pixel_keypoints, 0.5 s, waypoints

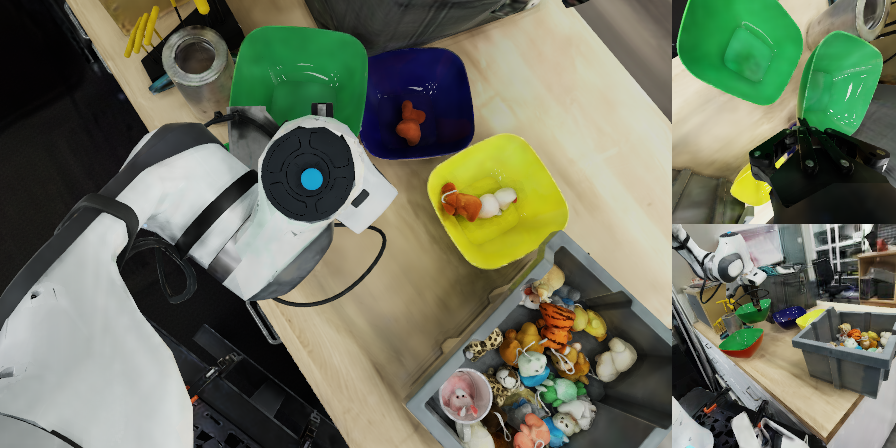R -16 -103 701, 0 -19 98, -2 -98 -19, 3. Camera 863, 0 -19 -98

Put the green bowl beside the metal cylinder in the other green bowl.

R485408486486409488486389489
